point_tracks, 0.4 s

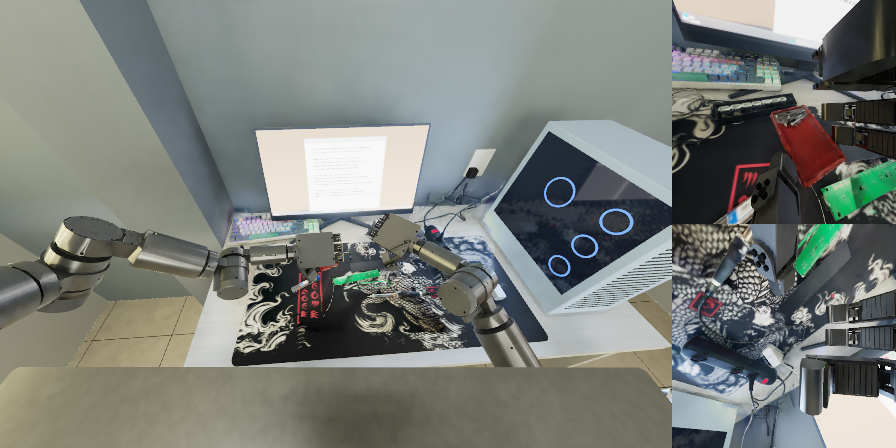R 176 82 728, 29 52 80, 25 77 -59, 55, tips -60 -60 141, -74 -124 140, -50 -142 138, -5 -90 65. L -38 114 756, -19 36 91, 81 -47 36, 54, tips -57 78 132, -71 150 129, -38 152 127, -11 105 33. Base. Camera 696, 1 -69 -72
0: (387.1, 231.2, 0.632)
1: (386.9, 240.2, 0.750)
2: (396.1, 259.9, 0.706)
3: (-0.060, -0.060, 0.141)
4: (-0.074, -0.124, 0.140)
5: (-0.050, -0.142, 0.138)
6: (-0.005, -0.090, 0.065)
10: (330.8, 249.1, 0.646)
11: (333.6, 252.7, 0.769)
12: (315.2, 264.5, 0.743)
13: (-0.057, 0.078, 0.132)
14: (-0.071, 0.150, 0.129)
15: (-0.038, 0.152, 0.127)
16: (-0.011, 0.105, 0.033)
base: (0.000, 0.000, 0.000)

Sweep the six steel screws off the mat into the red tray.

0: (387.1, 231.2, 0.631)
1: (386.8, 240.0, 0.750)
2: (396.2, 260.1, 0.705)
4: (-0.073, -0.123, 0.140)
5: (-0.049, -0.142, 0.138)
10: (334.7, 245.0, 0.658)
11: (337.0, 249.7, 0.780)
12: (319.3, 260.9, 0.754)
16: (-0.011, 0.105, 0.032)
base: (0.000, 0.000, -0.001)
